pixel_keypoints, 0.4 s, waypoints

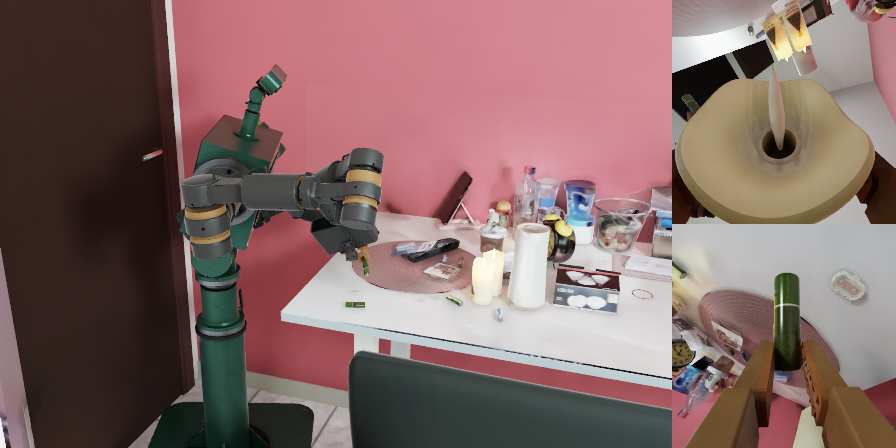R 68 84 1827, 45 65 62, -89 26 37, 13. L 79 8 2030, 70 16 -70, 61 -64 47, 52. Base. Camera 812, 0 -94 -34

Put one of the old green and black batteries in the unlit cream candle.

R515491516547514521539516523 L498494500531499495524509505 B500500500
